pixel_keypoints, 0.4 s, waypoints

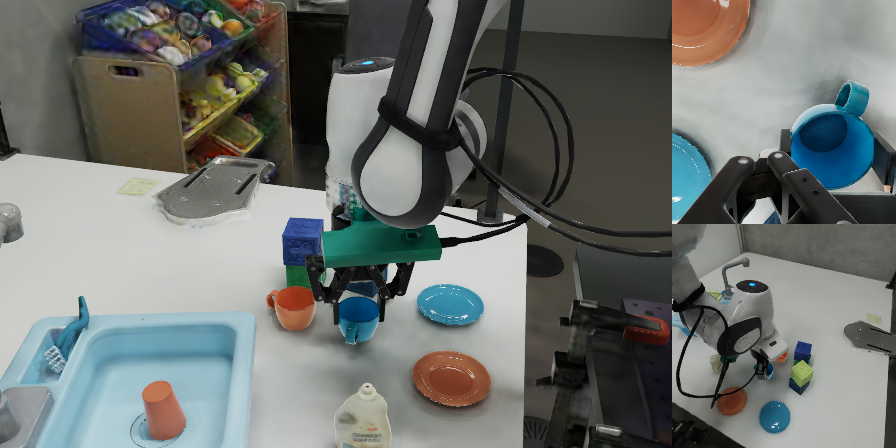R 30 124 843, -1 87 50, -99 6 -11, 58. Camera 569, 0 -87 -50

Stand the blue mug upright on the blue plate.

R580462512588578505561578516
